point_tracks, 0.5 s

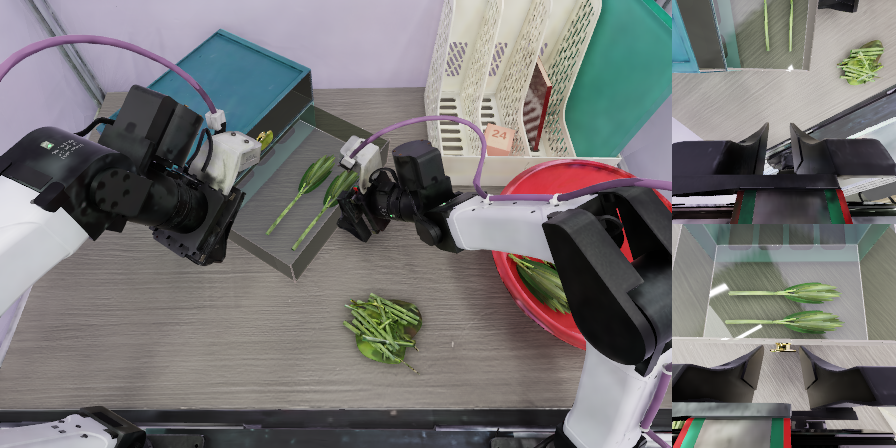R 27 -25 771, -72 -13 69, 54 -72 43, 59. L -169 29 571, 25 16 96, 84 46 -30, 30. Camera 707, -2 -50 -86
0: (404.7, 217.9, 0.689)
1: (338.9, 225.8, 0.754)
2: (361.5, 195.6, 0.789)
10: (153.2, 232.5, 0.456)
11: (225.8, 254.2, 0.563)
12: (198.0, 236.5, 0.578)

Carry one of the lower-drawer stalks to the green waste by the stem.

0: (407.4, 217.5, 0.684)
1: (339.3, 227.5, 0.748)
2: (366.3, 192.1, 0.787)
10: (221.1, 205.9, 0.527)
11: (276.1, 230.6, 0.633)
12: (250.3, 216.2, 0.649)
